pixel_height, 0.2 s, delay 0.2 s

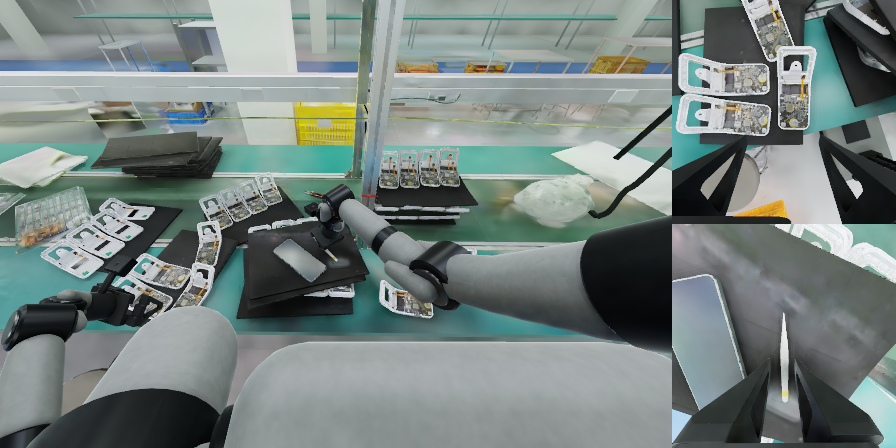R -37 599 486, -24 95 19, 76 7 64, 28. L -486 569 276, 14 85 51, 97 0 -25, 88. Base. Camera 702, 0 72 70, 100 0 0

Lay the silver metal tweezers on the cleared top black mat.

R323242113502500501501 L144302134500500500502 B500500500
